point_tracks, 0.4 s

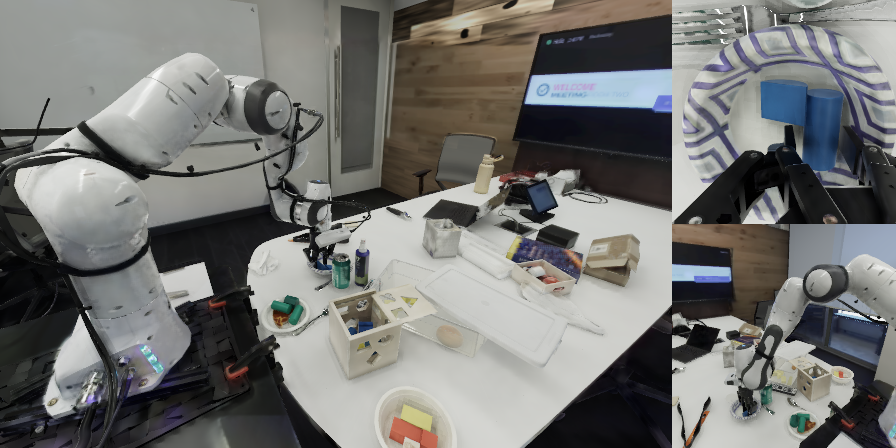R -63 162 1081, 0 89 45, -82 25 -51, 41. Camera 649, 0 -90 -44
0: (319.4, 238.4, 1.028)
1: (326.6, 262.0, 1.097)
2: (313.7, 267.1, 1.066)

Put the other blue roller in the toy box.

0: (319.4, 238.5, 1.027)
1: (322.4, 263.8, 1.086)
2: (317.9, 265.5, 1.075)
